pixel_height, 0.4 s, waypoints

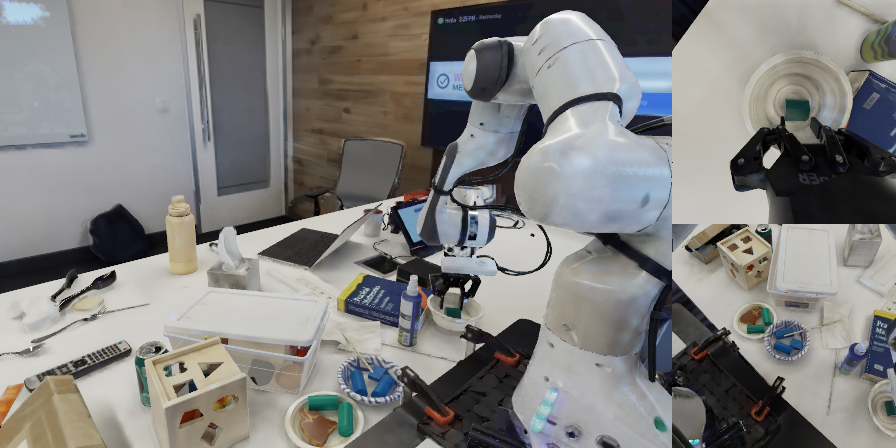R 344 590 1017, -1 100 -1, -100 0 8, 49. Camera 632, 1 33 94, 100 -3 0

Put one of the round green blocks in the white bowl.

R456290108500494500501
